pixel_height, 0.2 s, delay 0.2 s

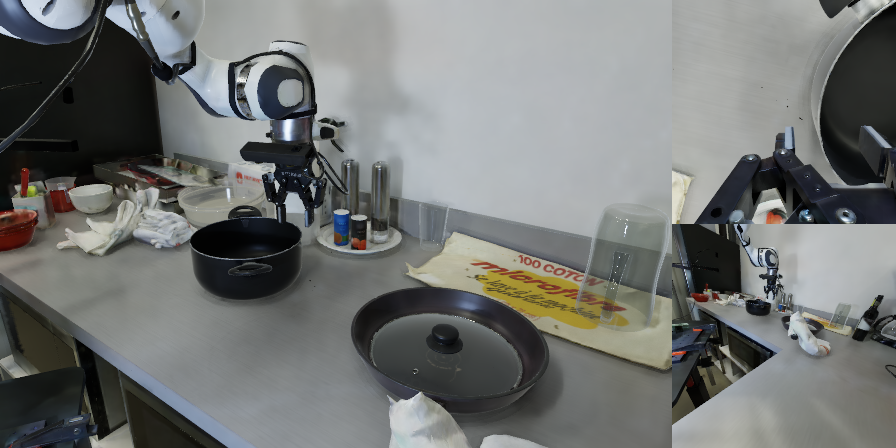R -84 338 916, 0 100 0, -92 0 38, 57. Camera 499, 0 35 94, 100 0 0

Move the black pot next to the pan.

R295234130500500500483
